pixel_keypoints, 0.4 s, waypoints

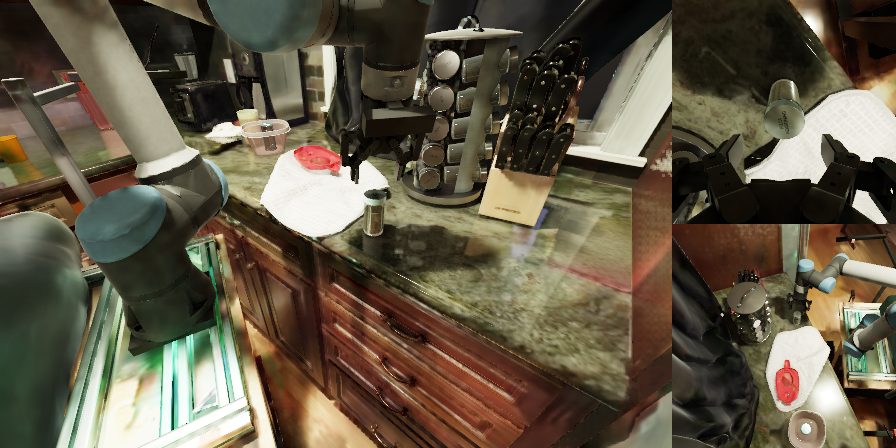R 76 -91 507, 2 65 76, -99 9 -6, 70. Camera 349, -4 -82 -57

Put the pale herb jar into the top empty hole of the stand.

R545385567559459555517464557
